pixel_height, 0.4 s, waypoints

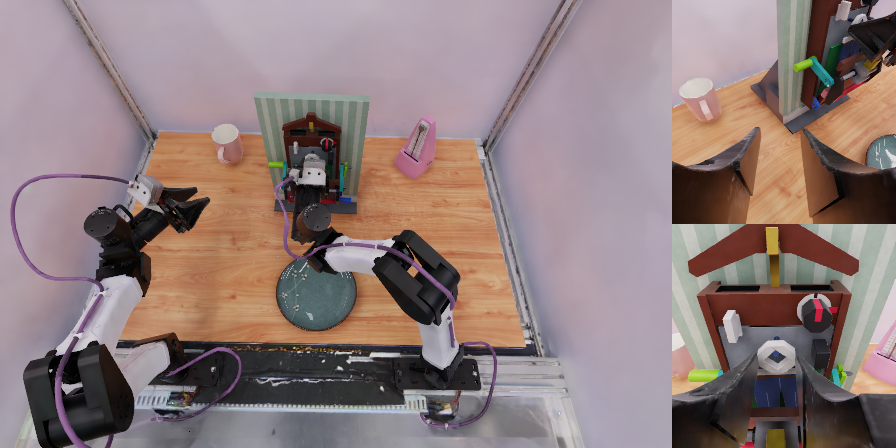R -42 651 546, 5 -25 97, 100 2 -5, 34. L -295 662 456, 62 -4 79, 79 1 -62, 38. Camera 917, 2 86 50, 100 -2 0

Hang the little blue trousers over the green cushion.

R312160264502499501466 L198195255500500500499
